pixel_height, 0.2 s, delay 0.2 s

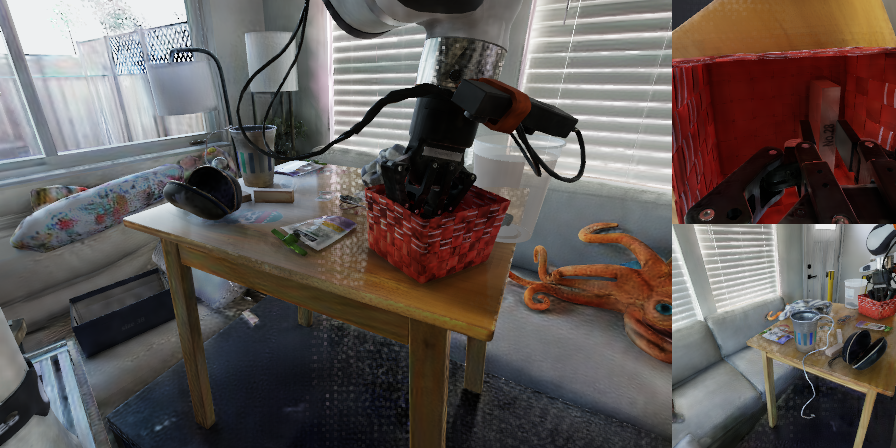R 98 189 410, -20 97 -10, -87 -22 -44, 24. Camera 226, -1 39 92, 100 2 0

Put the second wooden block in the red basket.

R418191092500499500501
